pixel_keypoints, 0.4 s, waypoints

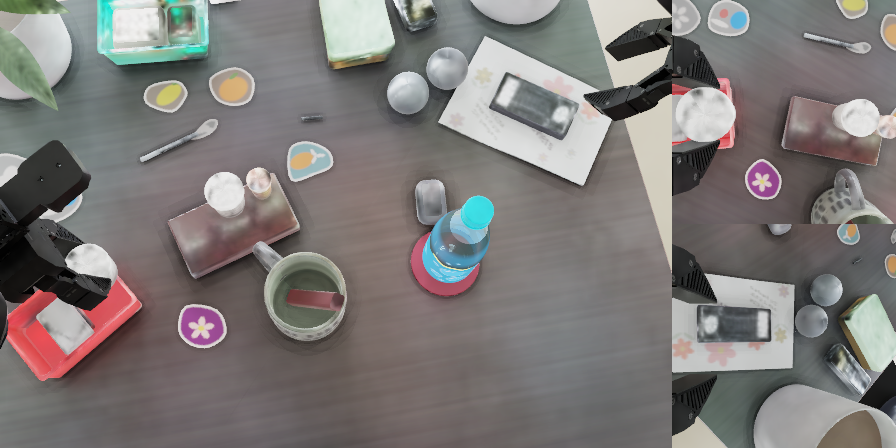R 332 -182 930, -45 1 89, 45 -86 24, 69. L -285 50 852, 14 16 98, 62 76 -21, 49. Camera 967, 0 -27 -96

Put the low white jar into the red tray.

R848249500754322500778239499 L188564506251593510238568500
